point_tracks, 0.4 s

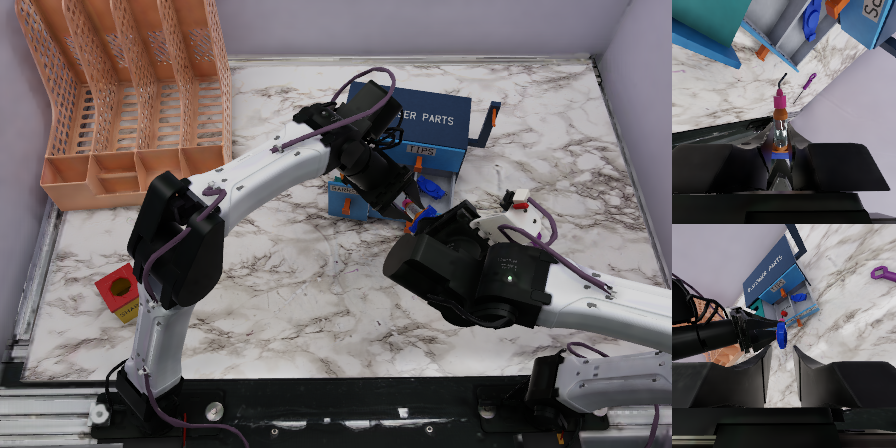R 147 10 811, 11 -57 82, 73 61 32, 35. L 120 -27 900, 54 35 77, 67 -73 -14, 20. Camera 917, 1 -50 -87
0: (439.6, 284.4, 0.713)
1: (423.8, 219.1, 0.803)
2: (449.0, 241.7, 0.820)
10: (373.9, 176.6, 0.809)
11: (418.5, 198.4, 0.898)
12: (401.3, 216.7, 0.903)

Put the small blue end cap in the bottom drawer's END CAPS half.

0: (435.4, 279.2, 0.730)
1: (419.5, 215.6, 0.819)
2: (443.5, 237.5, 0.837)
10: (373.9, 176.6, 0.809)
11: (414.2, 202.9, 0.899)
12: (405.5, 212.1, 0.902)
